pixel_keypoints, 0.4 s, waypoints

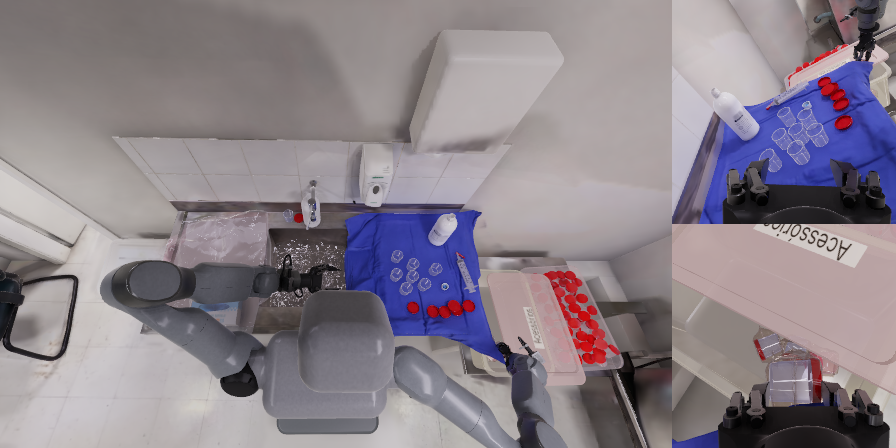R 741 565 1263, 24 18 96, 51 81 -28, 54. L 11 203 1036, 85 8 53, -8 100 -1, 68. Camera 1637, 2 -47 -88

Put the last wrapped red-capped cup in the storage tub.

R661695609649675598655694604 L474584500502602500504563500
